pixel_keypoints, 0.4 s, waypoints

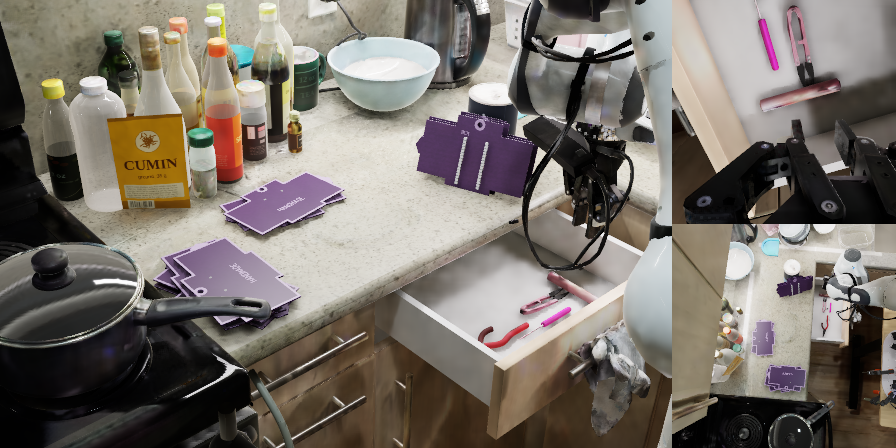R 390 1 1413, 0 83 55, -38 -51 77, 32. Camera 764, 0 -84 -54

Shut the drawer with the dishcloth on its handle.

R763421477757538474748515473
